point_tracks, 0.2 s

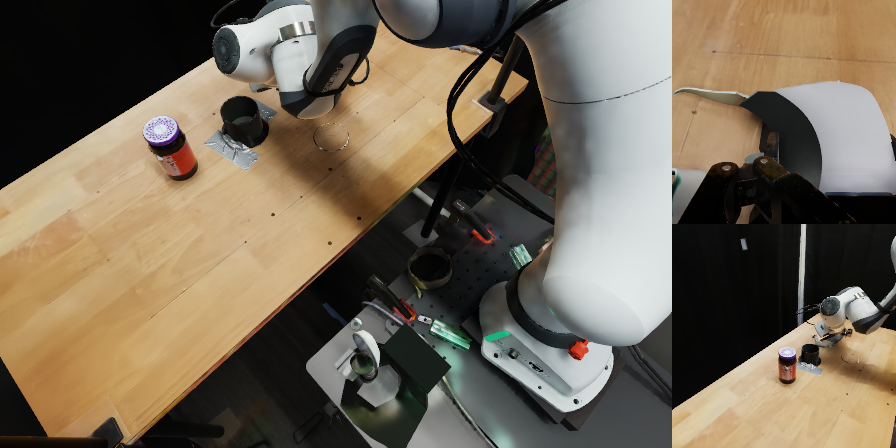R -14 -344 971, 46 -21 86, 77 57 -28, 75. Camera 770, 0 -45 -89
0: (301.4, 66.0, 0.868)
1: (313.7, 61.7, 0.984)
2: (346.2, 81.5, 0.958)

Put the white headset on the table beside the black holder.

0: (301.5, 66.0, 0.866)
1: (320.3, 65.9, 0.977)
2: (339.5, 77.5, 0.961)
